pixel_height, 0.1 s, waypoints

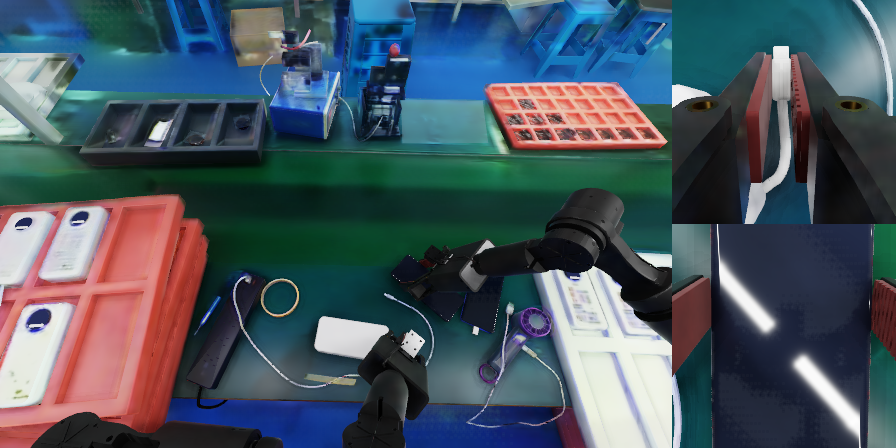R 193 656 242, -26 93 25, 69 0 72, 72. L 151 644 93, 31 87 38, 76 1 -64, 9. Camera 681, 1 87 50, 100 -1 0

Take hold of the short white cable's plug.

R411276013499495500486 L404341036500500500491
